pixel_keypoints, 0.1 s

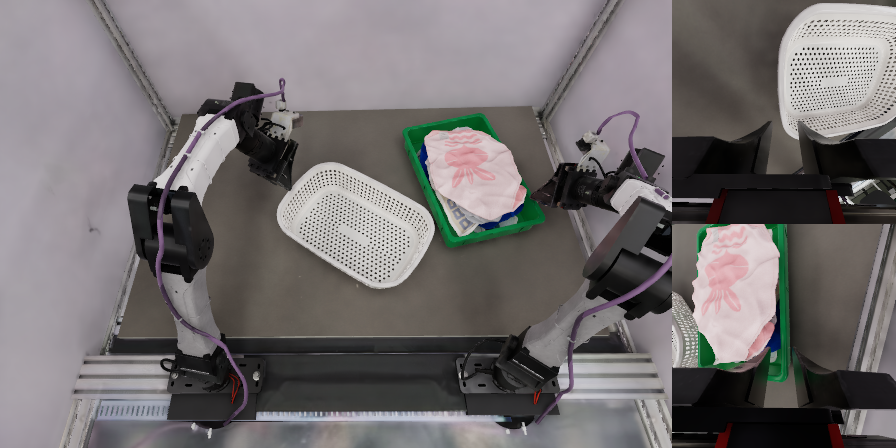R 496 -72 900, -34 -32 89, 94 -1 35, 35. L -128 -103 892, 45 25 86, 78 36 -51, 40. Camera 860, -4 -49 -87

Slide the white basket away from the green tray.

R744482531690462527709461528 L414406500455440502439431498
